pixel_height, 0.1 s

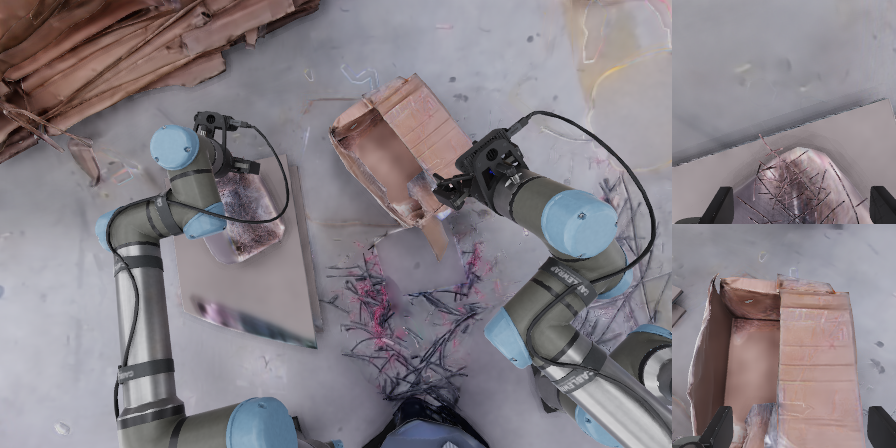R 145 796 112, -34 85 40, 77 1 63, 87. L -337 978 133, 2 100 4, 99 -1 -16, 88. Camera 1110, -10 100 -1, 100 10 0

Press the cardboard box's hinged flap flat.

R455161314500500500501 L226162195500500500500
